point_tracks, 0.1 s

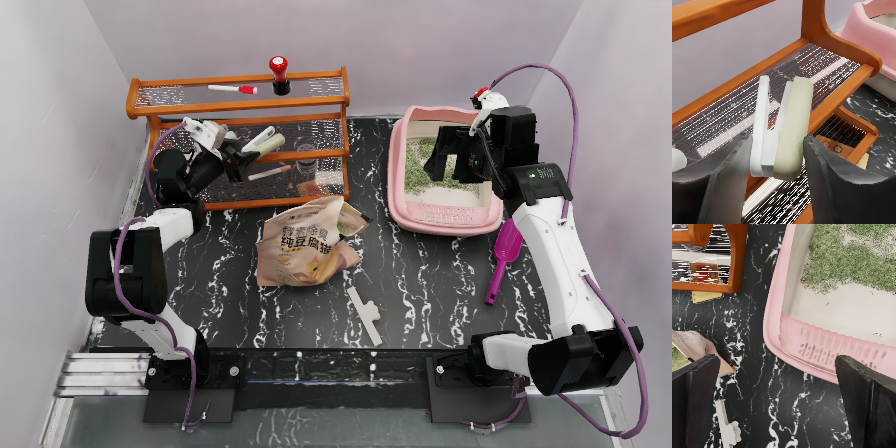R 226 -119 836, -27 -38 89, 96 -5 28, 87. L -199 -171 952, 67 -66 34, 74 58 -32, 39. Camera 963, 0 -50 -86
0: (485.3, 181.3, 0.730)
1: (425.6, 164.3, 0.822)
2: (473.2, 163.8, 0.851)
10: (207.2, 181.9, 0.911)
11: (257.1, 155.5, 0.942)
12: (239.4, 141.7, 0.961)

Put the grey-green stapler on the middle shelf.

0: (485.3, 181.4, 0.730)
1: (425.6, 164.3, 0.822)
2: (473.2, 163.8, 0.851)
10: (219.9, 165.7, 0.956)
11: (265.1, 139.5, 0.990)
12: (250.9, 129.4, 1.006)
